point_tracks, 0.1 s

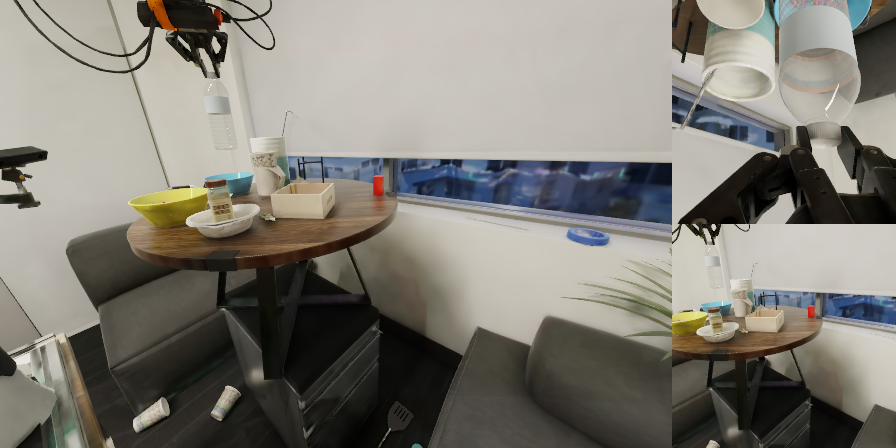R -333 -406 608, -10 40 91, -98 10 -15, 27. Camera 190, -5 -93 -36
0: (189.3, 16.6, 0.498)
1: (220.6, 71.8, 0.612)
2: (201.8, 71.7, 0.604)

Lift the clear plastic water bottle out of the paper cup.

0: (185.6, 37.9, 0.501)
1: (212.3, 89.6, 0.611)
2: (204.3, 89.7, 0.608)
